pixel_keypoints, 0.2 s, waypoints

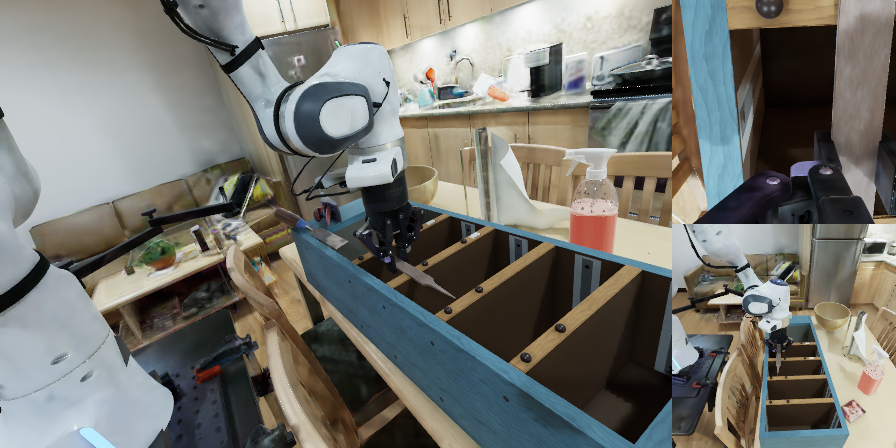R 108 68 577, 23 89 38, 87 -37 33, 22. Camera 483, -24 -89 -39

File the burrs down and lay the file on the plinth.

R554475478560573488570565477
